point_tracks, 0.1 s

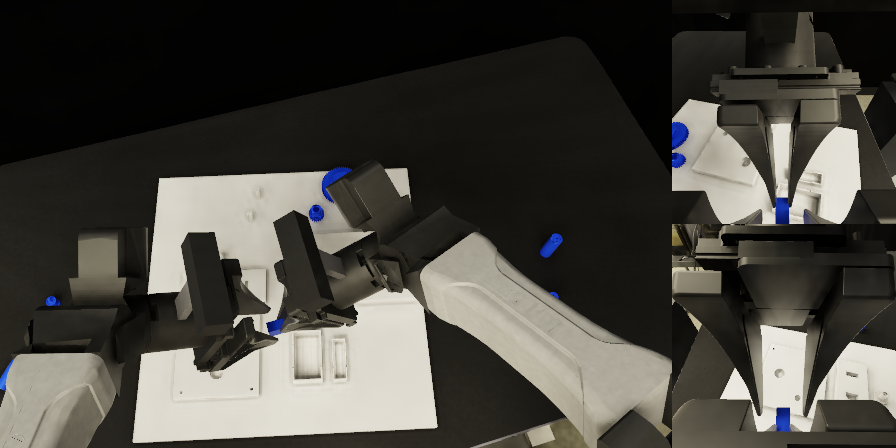R -56 116 681, -82 46 35, -29 -85 43, 9. L -84 118 667, 84 0 54, 28 86 -43, 35. Camera 777, 0 -44 -90
0: (374.4, 279.7, 0.640)
1: (292.0, 334.4, 0.675)
2: (285.6, 311.2, 0.688)
10: (158.9, 337.7, 0.603)
11: (269.1, 349.3, 0.655)
12: (258.4, 304.5, 0.679)

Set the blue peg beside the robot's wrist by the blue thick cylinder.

0: (374.6, 279.6, 0.640)
1: (291.1, 330.4, 0.677)
2: (286.8, 314.7, 0.686)
10: (160.7, 340.4, 0.611)
11: (269.2, 350.5, 0.665)
12: (258.3, 306.9, 0.688)
